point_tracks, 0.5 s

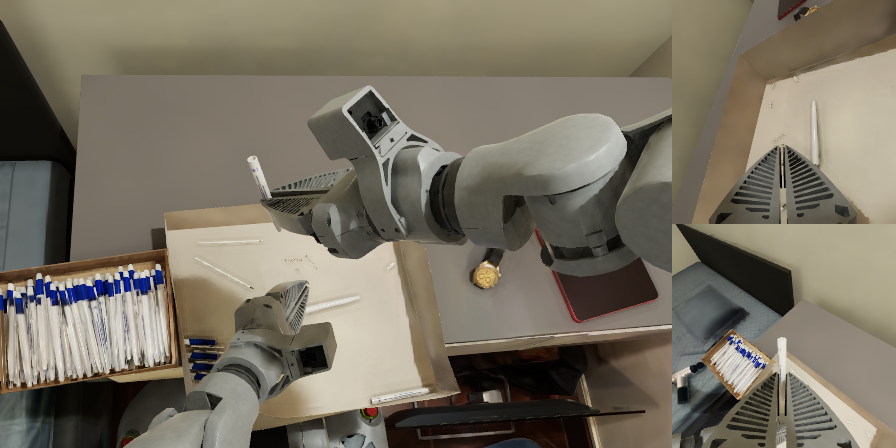R -64 -23 606, -64 -1 77, 61 -62 50, 8. L -54 98 846, 23 -34 91, 23 93 29, 3. Camera 881, 15 -36 -92
0: (349.3, 199.6, 0.514)
1: (267.7, 210.3, 0.599)
2: (284.9, 194.5, 0.613)
10: (274.1, 329.7, 0.737)
11: (301.9, 295.8, 0.850)
12: (298.1, 282.0, 0.843)

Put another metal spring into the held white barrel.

0: (349.4, 199.4, 0.514)
1: (268.9, 209.2, 0.600)
2: (283.9, 195.4, 0.612)
10: (246.8, 309.6, 0.689)
11: (281.4, 276.5, 0.802)
12: (282.9, 263.1, 0.793)
